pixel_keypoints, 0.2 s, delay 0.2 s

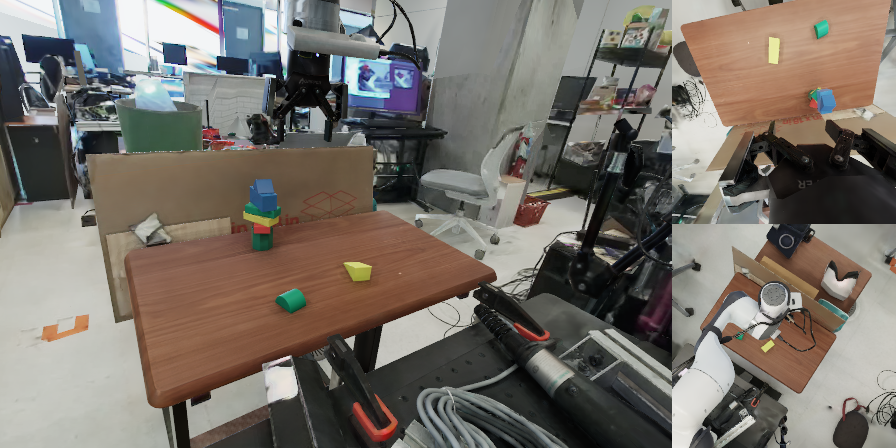R -58 -151 636, -9 90 42, -90 10 -41, 88. Camera 319, 9 -91 -40

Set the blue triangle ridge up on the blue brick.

R477266482500375482442373475
